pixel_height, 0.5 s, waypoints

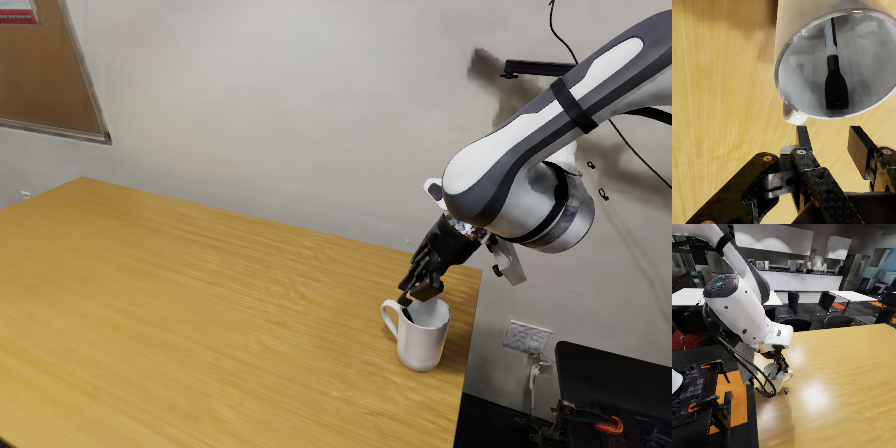R 118 458 503, -46 89 7, -18 -1 -98, 35. Camera 610, -1 53 85, 100 1 0

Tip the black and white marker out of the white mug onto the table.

R398287157491518462505
